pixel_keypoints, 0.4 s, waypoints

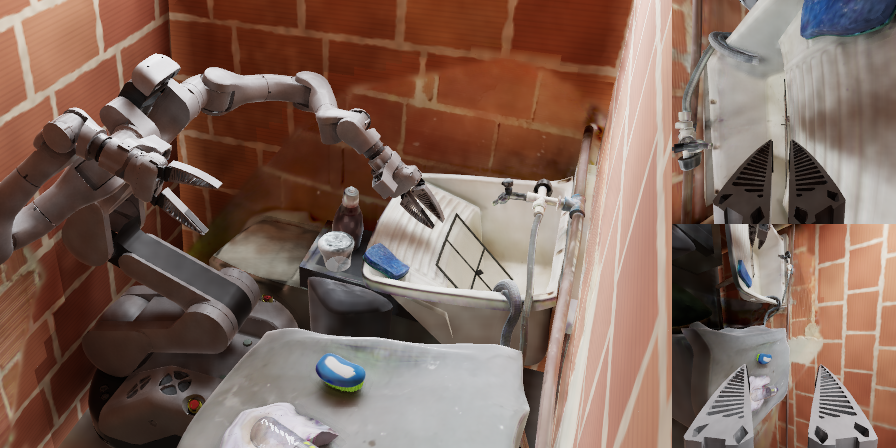R -256 -32 1457, 87 48 -8, 32 -69 -65, 119. L 266 -10 1935, 66 73 18, -66 45 61, 29. Camera 1088, 0 -83 -56

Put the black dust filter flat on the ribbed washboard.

L588476505607533508623519506
